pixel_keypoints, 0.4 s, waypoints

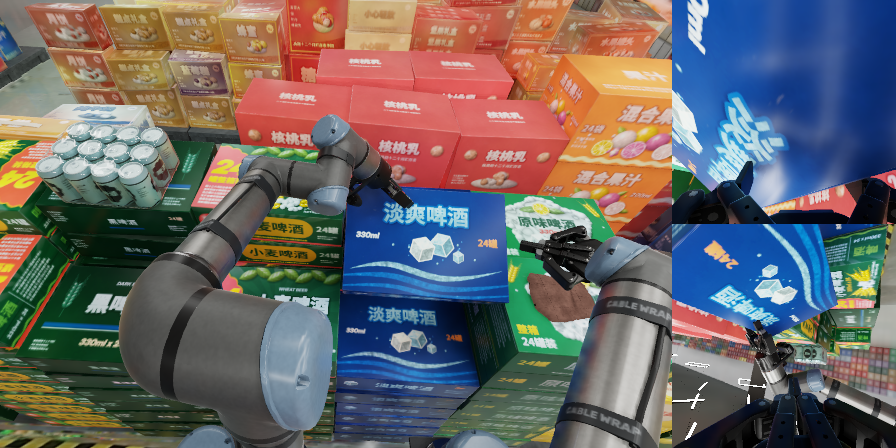R 356 42 627, -81 -21 55, -50 75 -44, 0. L 174 -75 894, 62 36 70, -39 -63 67, 88. Camera 1857, 2 -67 -74

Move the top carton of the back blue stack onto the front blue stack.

R729651548665585521660600519 L541427500556443497575475503
